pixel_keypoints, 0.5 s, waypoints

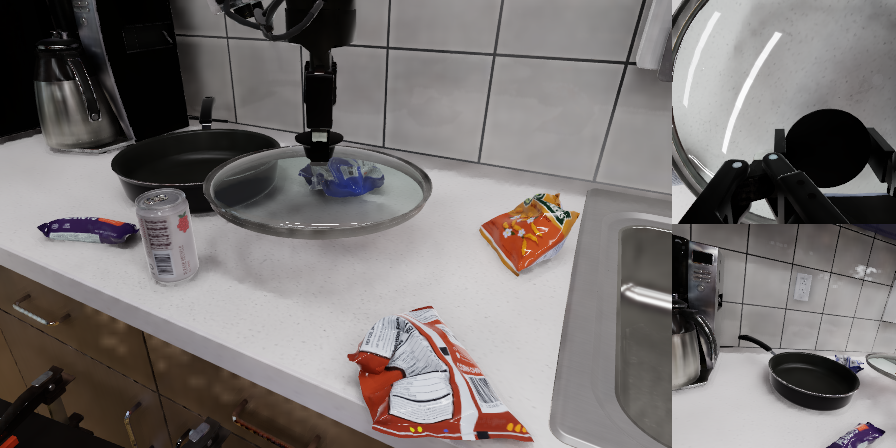R -19 -93 549, -2 89 45, -1 -45 89, 59. Camera 323, -1 -88 -47

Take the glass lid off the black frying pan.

R491261490490427530495410463
